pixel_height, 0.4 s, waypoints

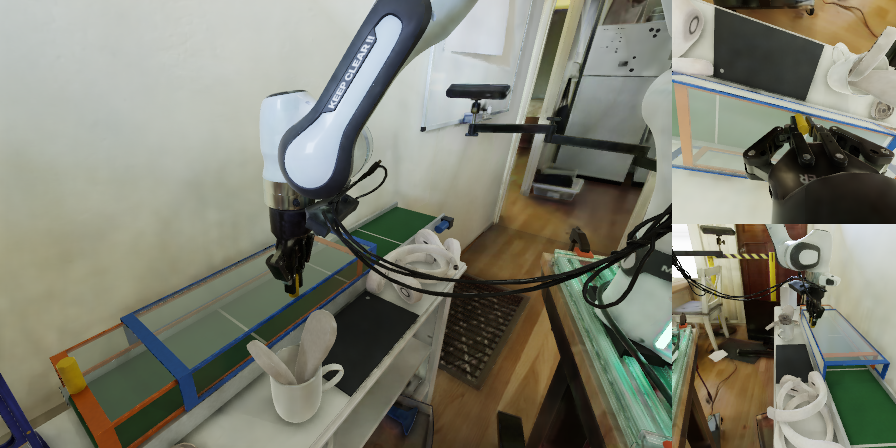R -81 372 531, -2 100 -1, -40 -2 -92, 23. Camera 514, 0 42 91, 100 0 0

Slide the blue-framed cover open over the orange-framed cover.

R265302141501501497477
